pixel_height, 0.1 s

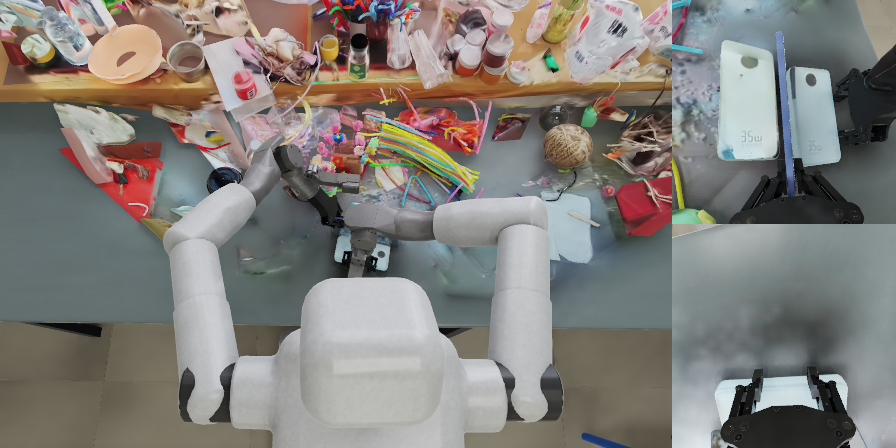R 67 1236 302, -2 100 -9, -98 0 20, 49. L 22 1199 413, 55 76 -35, -18 -30 -94, 9. Camera 1256, 1 95 32, 100 -1 0

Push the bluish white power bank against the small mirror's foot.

R359266020500500500501 L341224055500499501491
